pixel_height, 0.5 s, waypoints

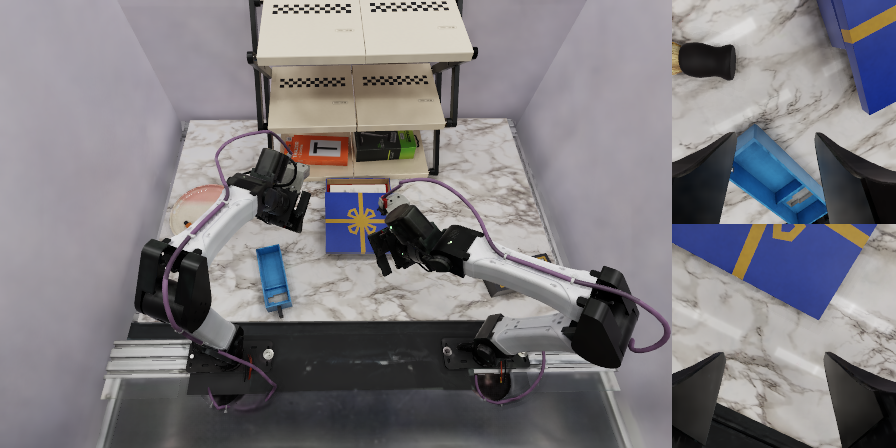R 141 814 395, -29 79 54, 87 -2 50, 79. L -122 822 486, 27 89 37, 91 -10 -41, 63. Camera 929, 0 86 51, 100 0 0

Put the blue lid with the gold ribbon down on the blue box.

R363260052501558504501 L274218109484405502499
